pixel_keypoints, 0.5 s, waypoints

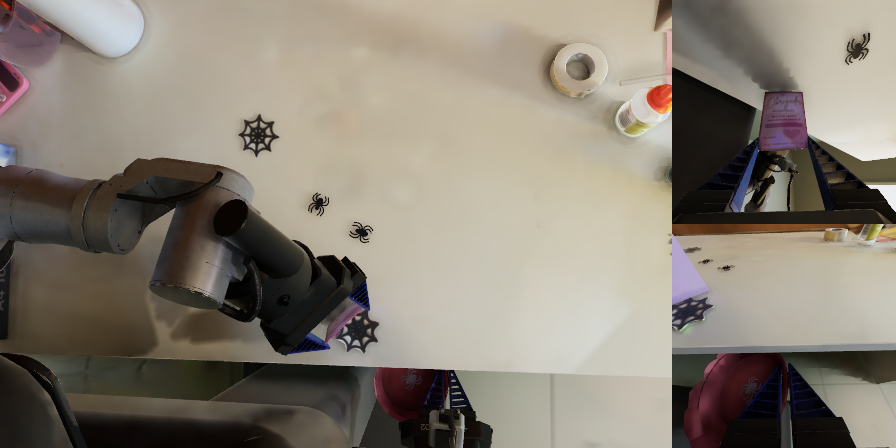R 161 216 862, 8 -80 59, 99 0 -15, 11. L 10 128 751, 44 40 81, 72 -70 -5, 70. Camera 842, -15 -7 -99

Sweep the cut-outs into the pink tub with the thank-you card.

R611845500602719499616720501 L466613501525635502497675500
